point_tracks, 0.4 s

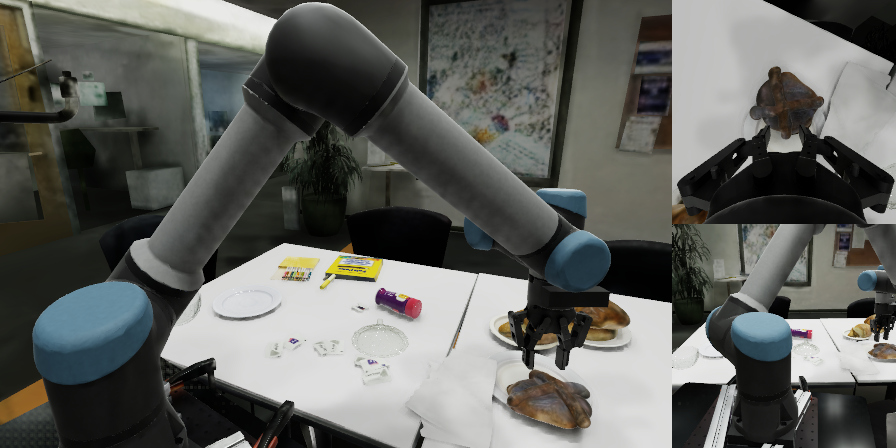R 375 242 692, 1 98 18, -100 0 3, 47. Camera 512, -2 -96 -28
0: (551.4, 295.5, 0.671)
1: (564.0, 359.3, 0.691)
2: (526.2, 358.9, 0.693)

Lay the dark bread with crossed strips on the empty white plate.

0: (550.0, 300.8, 0.672)
1: (562.4, 364.3, 0.693)
2: (524.7, 363.8, 0.695)
